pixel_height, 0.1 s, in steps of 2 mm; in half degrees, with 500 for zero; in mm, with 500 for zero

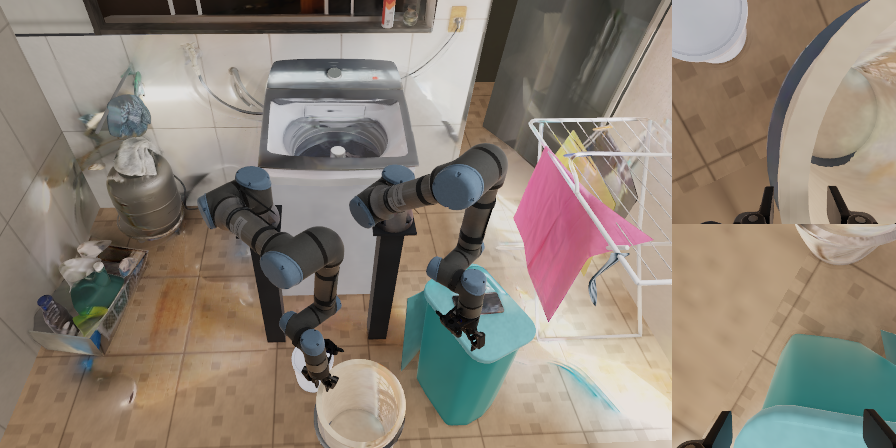R 458 1442 798, 8 99 -12, -55 14 82, 87. L -29 1651 727, 10 99 -5, 92 -11 -38, 39. Camera 2107, 1 73 68, 100 -1 0

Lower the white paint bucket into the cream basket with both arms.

R463341332500500500501 L320379242500508500513
